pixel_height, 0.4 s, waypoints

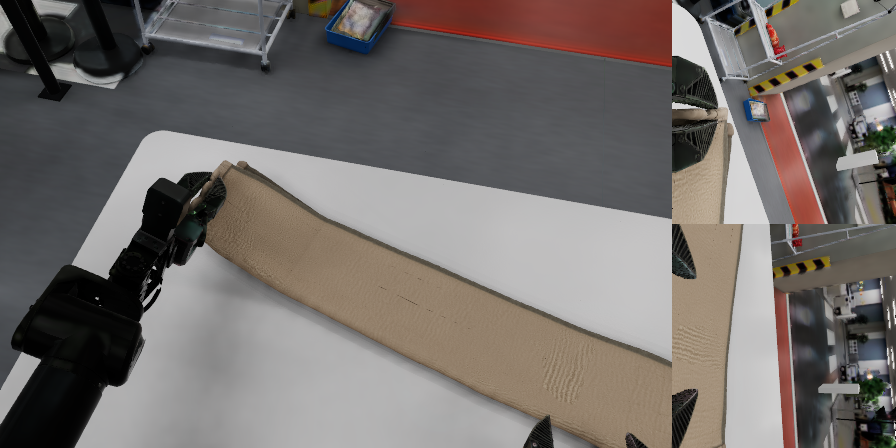R 306 721 213, 17 28 94, 98 7 -20, 93. L -199 730 589, 27 29 92, 88 30 -35, 10. Camera 831, 0 82 57, 100 0 0

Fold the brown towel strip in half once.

L178145193517501531490
